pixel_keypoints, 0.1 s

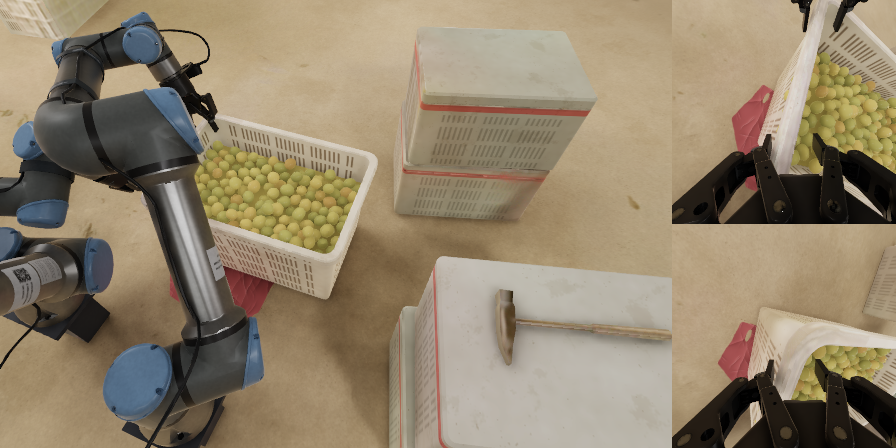R -371 -265 1158, 38 73 56, 91 -21 -34, 56. L -448 -96 1029, 39 19 90, 91 -22 -35, 56. Camera 1073, 0 -57 -82

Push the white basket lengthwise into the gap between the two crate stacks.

R348305497361369499385356496 L287423502340438500315450503
